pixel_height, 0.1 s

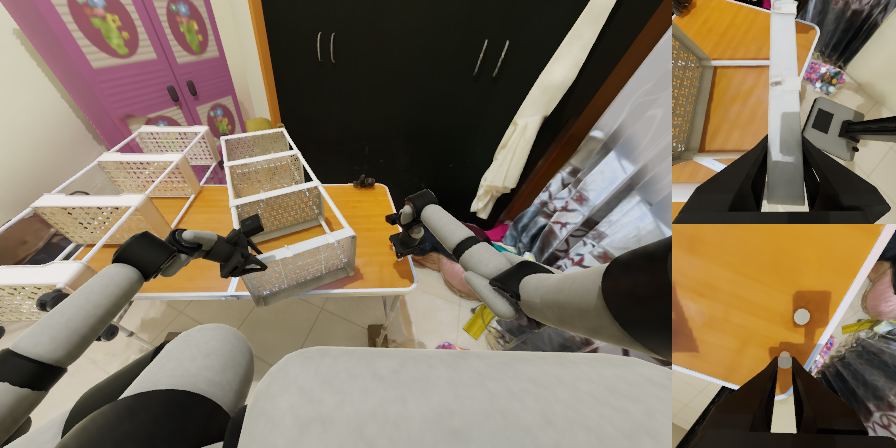R 218 612 474, -5 99 10, 93 1 38, 17. L -189 469 341, 59 77 25, 39 0 -92, 35. Base. Camera 657, 0 70 71, 100 0 0

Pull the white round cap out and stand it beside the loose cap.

R400254045500500500486 L261262188500500500487
